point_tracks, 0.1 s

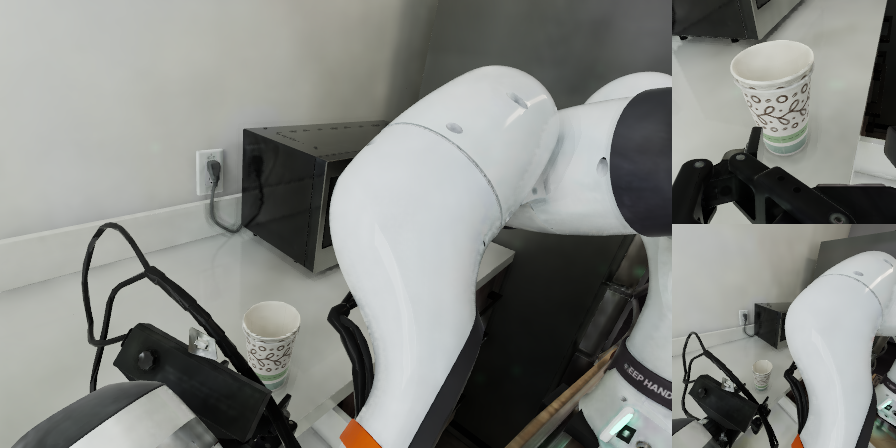R -103 202 477, 24 -3 97, 90 38 -22, 88. Camera 503, 12 -90 -41
0: (199.0, 437.9, 0.361)
1: (219.9, 363.8, 0.489)
2: (292.6, 403.5, 0.465)

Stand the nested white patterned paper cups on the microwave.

0: (193.7, 449.7, 0.372)
1: (208.9, 372.4, 0.497)
2: (284.1, 401.8, 0.480)
